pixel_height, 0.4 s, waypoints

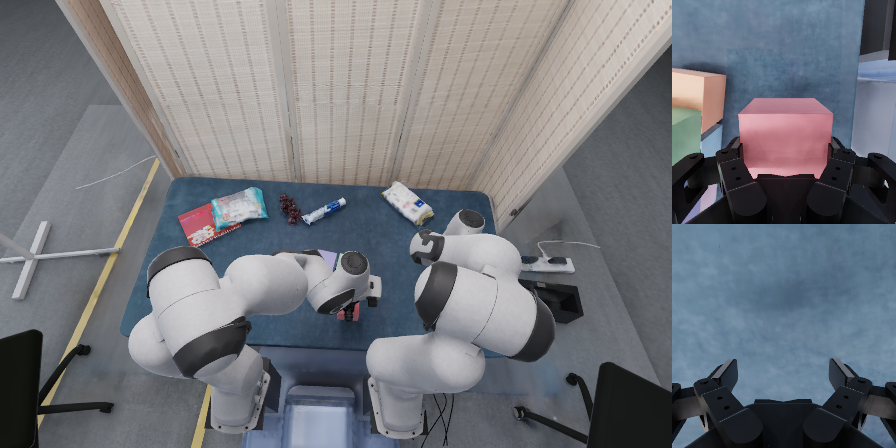R 379 1104 508, 0 100 0, -22 0 -97, 85. L 62 1112 379, 0 100 1, -6 1 -100, 64. Camera 1231, 2 85 53, 100 -2 0

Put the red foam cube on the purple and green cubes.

R439269127500500500499 L346281217499508501460
